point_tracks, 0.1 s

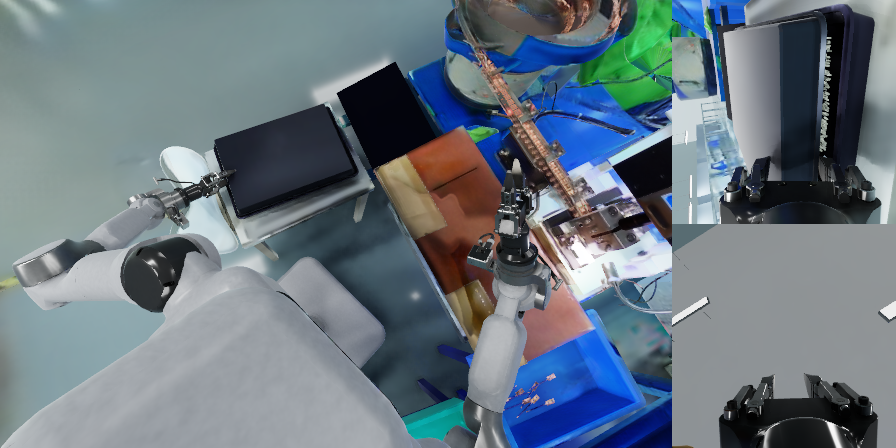R 292 -87 542, -32 -77 -55, -61 61 -50, 33. L -361 -169 1143, 71 -47 52, -37 38 85, 51. Camera 862, 0 -25 -97
0: (514.3, 226.7, 0.609)
1: (518.2, 162.8, 0.555)
2: (507.4, 179.9, 0.529)
10: (200.0, 189.6, 1.080)
11: (231.1, 180.3, 1.173)
12: (233.1, 170.0, 1.113)

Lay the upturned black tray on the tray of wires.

0: (514.4, 226.7, 0.609)
1: (518.3, 162.8, 0.555)
2: (507.5, 179.9, 0.529)
10: (200.0, 189.3, 1.079)
11: (231.6, 177.3, 1.156)
12: (232.5, 172.3, 1.127)
